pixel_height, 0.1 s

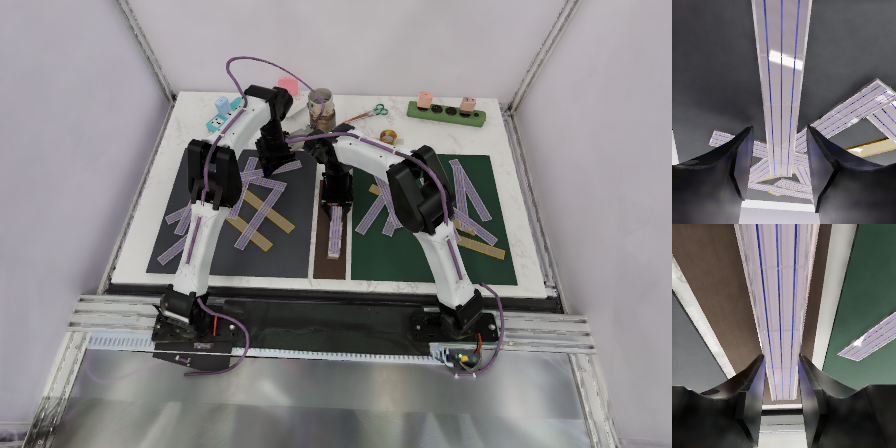R -5 834 493, 1 100 -2, 100 -1 -7, 27. L -211 840 664, 0 100 0, 29 0 -96, 44. Camera 866, -1 87 49, 100 1 0

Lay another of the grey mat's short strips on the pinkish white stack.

R337214034501500501494 L267169017498500501501
